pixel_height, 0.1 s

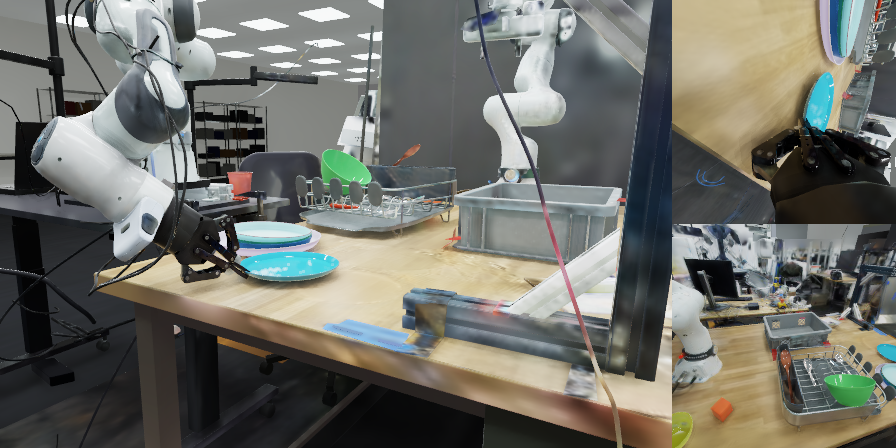R -159 218 767, 65 64 41, 54 -77 35, 2. Camera 237, 0 18 98, 100 0 0

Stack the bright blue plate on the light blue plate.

R239240069500498501498
